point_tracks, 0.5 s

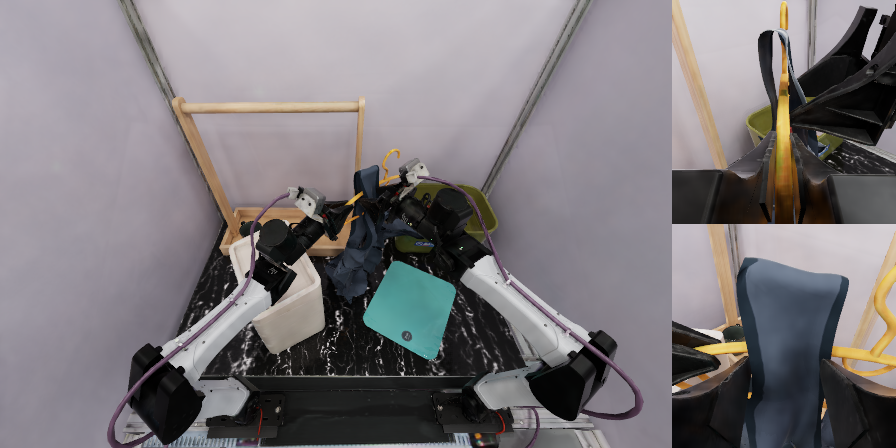R 90 -74 649, -69 -60 40, 72 -55 42, 57. L 26 -45 628, 70 -69 20, 68 55 -48, 11. Camera 869, -1 -69 -73
0: (410.2, 223.6, 0.601)
1: (361.3, 202.5, 0.633)
2: (381.6, 187.2, 0.665)
10: (311.3, 240.1, 0.604)
11: (351.2, 208.9, 0.621)
12: (342.3, 202.3, 0.636)

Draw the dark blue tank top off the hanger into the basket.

0: (420.8, 202.8, 0.570)
1: (371.4, 180.2, 0.606)
2: (386.9, 170.1, 0.634)
10: (311.3, 240.6, 0.607)
11: (349.3, 208.8, 0.629)
12: (343.6, 204.6, 0.639)
